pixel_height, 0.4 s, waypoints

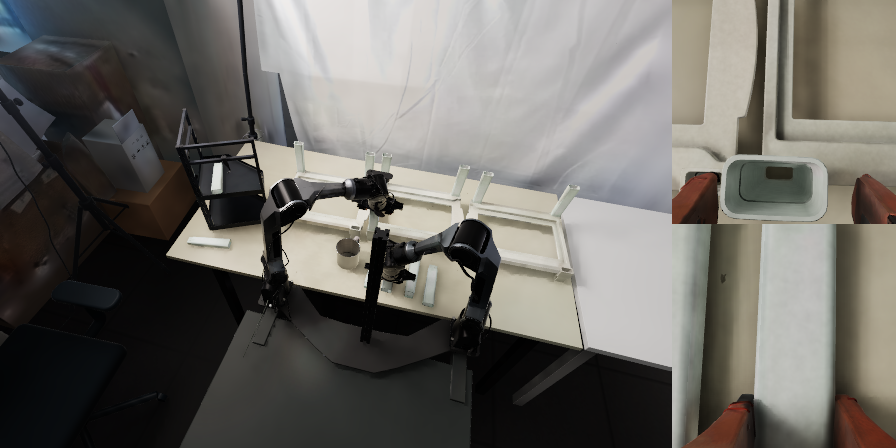R 181 1030 662, 10 94 33, 96 0 -29, 34. L 136 864 831, 11 87 49, 97 1 -24, 59. Camera 1048, 0 75 66, 100 0 0

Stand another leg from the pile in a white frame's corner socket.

R389277018500500500466 L368201233492487485501
